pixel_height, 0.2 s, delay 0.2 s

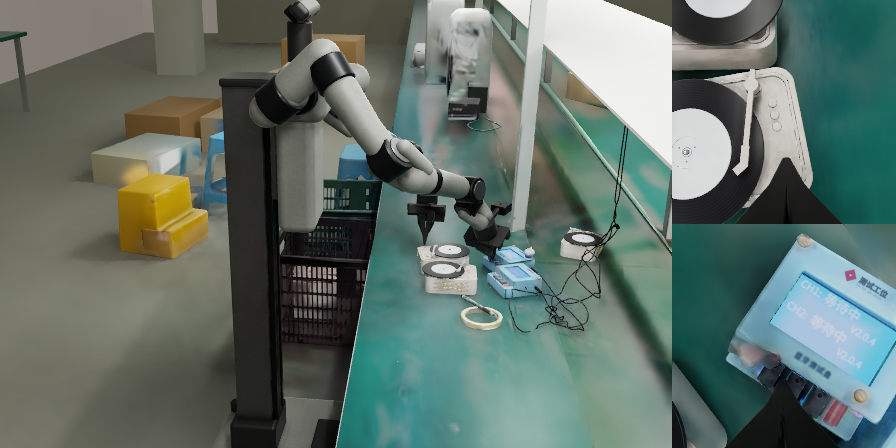R 407 789 1928, 31 85 43, 79 2 -61, 0. L 236 772 1992, -9 81 -59, -99 0 14, 0. Base. Camera 840, 0 34 94, 100 0 0

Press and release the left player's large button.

R492250066 L424242062499500501500 B500500500
